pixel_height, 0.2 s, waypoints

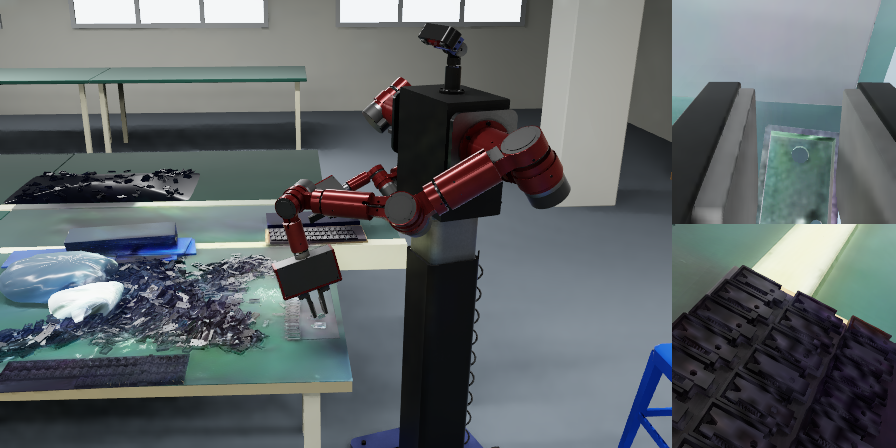R -97 761 2205, -85 41 -33, -46 -28 84, 78. L -43 783 1535, 26 97 1, 93 -25 26, 18. Camera 855, 0 34 94, 100 0 0

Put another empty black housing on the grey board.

L319309072500500500497
